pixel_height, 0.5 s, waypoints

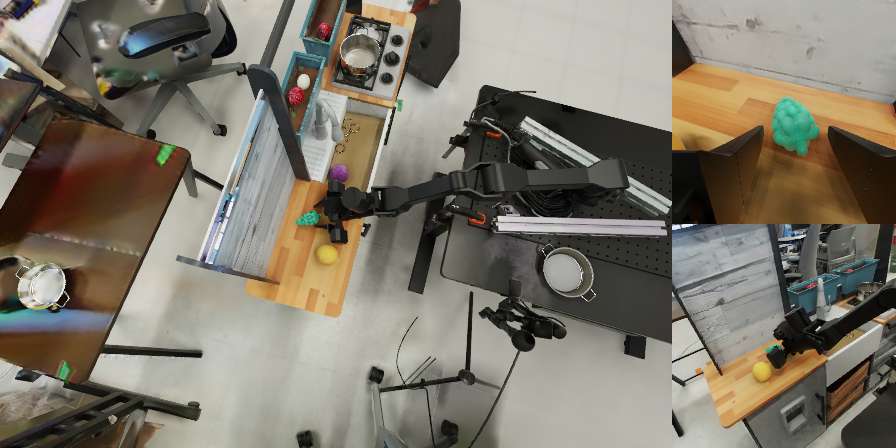R -53 958 240, -85 52 -4, -5 -1 100, 58. Camera 991, 0 98 22, 100 0 0

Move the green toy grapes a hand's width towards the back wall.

R325215043500500498508
